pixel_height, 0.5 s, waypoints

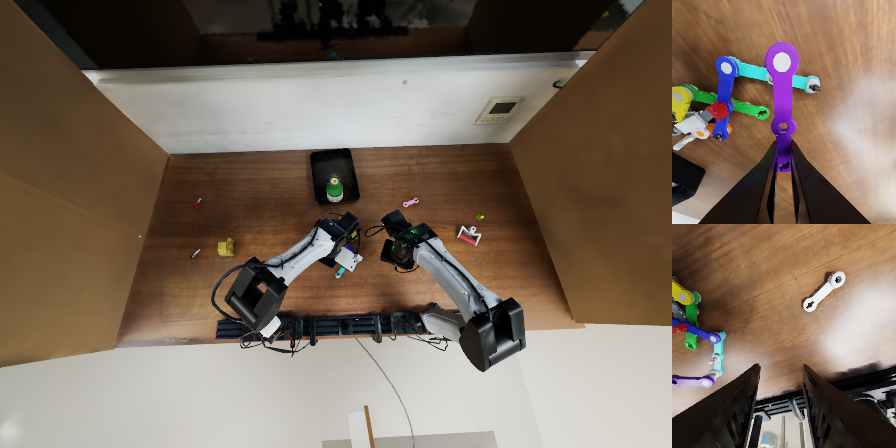R 182 798 183, 0 100 0, 93 0 -38, 43. L -28 830 203, -5 100 1, -44 -1 -90, 13. Camera 910, -1 93 37, 100 1 0

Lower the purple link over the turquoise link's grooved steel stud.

R392260112500500500501 L342256071497542495487
